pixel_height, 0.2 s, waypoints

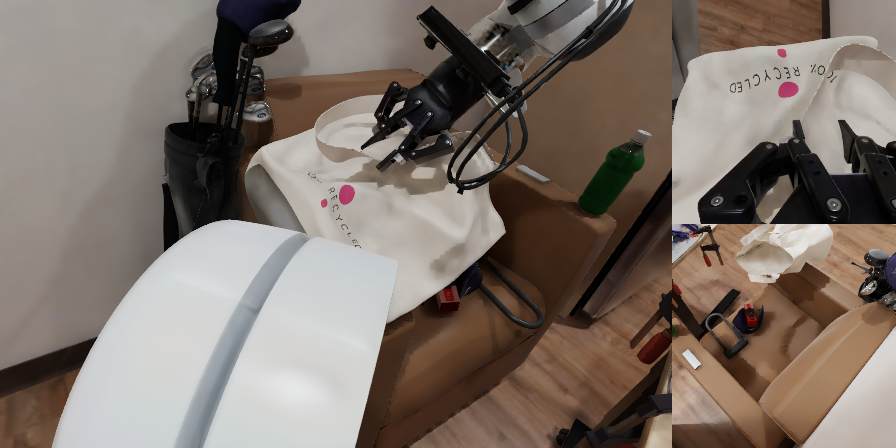R 85 253 510, -67 72 -18, -57 -34 75, 34. Camera 482, 6 60 80, 100 -9 0

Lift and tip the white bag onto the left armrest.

R371155228500500501466
